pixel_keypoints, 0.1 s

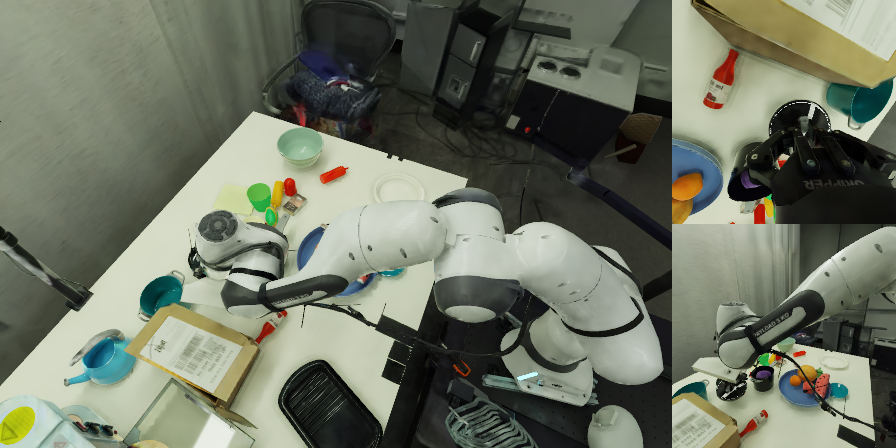R -300 163 927, -25 47 85, -96 -21 -17, 20. Camera 955, 0 -56 -83

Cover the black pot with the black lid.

R389539466397569469389567474
